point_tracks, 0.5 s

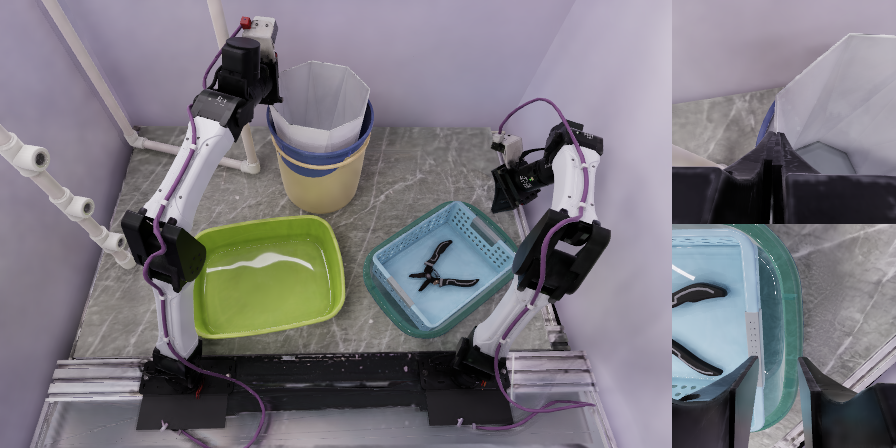R 390 -47 970, -41 21 89, 79 -40 46, 31. L -135 -308 887, 20 -61 77, 98 14 -14, 2. Camera 954, 3 -51 -86
0: (543.0, 190.5, 0.863)
1: (493.0, 208.6, 0.958)
2: (505.8, 200.5, 0.981)
10: (255.0, 104.2, 0.795)
11: (279.0, 83.7, 0.886)
12: (269.3, 82.7, 0.889)

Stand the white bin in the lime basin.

0: (543.1, 190.3, 0.863)
1: (493.0, 208.6, 0.958)
2: (505.9, 200.4, 0.982)
10: (255.8, 103.6, 0.795)
11: (279.5, 82.2, 0.885)
12: (270.8, 81.5, 0.888)
